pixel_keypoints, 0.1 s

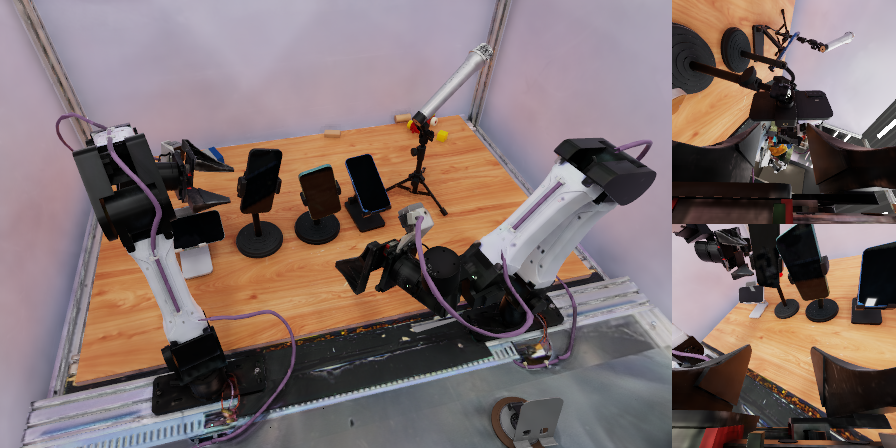R 43 61 809, -68 -48 55, 70 -22 68, 85. L -227 -83 889, 85 -8 52, 22 -84 -49, 65. Camera 779, 0 -71 -70

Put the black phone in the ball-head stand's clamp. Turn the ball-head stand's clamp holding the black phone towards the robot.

R573604500503562497542538502 L321441490386408488382469492
